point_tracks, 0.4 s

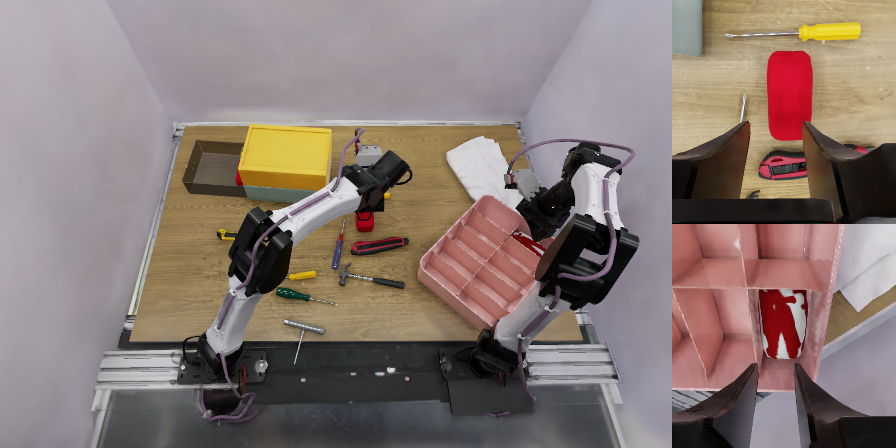R 498 18 962, -14 40 91, 68 -63 38, 29. L 68 -56 1016, -3 -16 99, 100 -2 3, 42. Camera 961, 0 -50 -87
0: (570.7, 210.3, 0.853)
1: (532.7, 237.6, 0.952)
2: (542.4, 225.0, 0.971)
10: (367.0, 207.8, 0.898)
11: (373.9, 202.3, 1.017)
12: (350.3, 202.7, 1.016)

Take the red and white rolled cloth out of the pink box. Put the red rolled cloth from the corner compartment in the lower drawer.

0: (568.8, 213.8, 0.873)
1: (531.9, 239.3, 0.974)
2: (541.5, 226.8, 0.992)
10: (372.0, 210.3, 0.927)
11: (378.3, 204.3, 1.046)
12: (355.4, 204.8, 1.045)
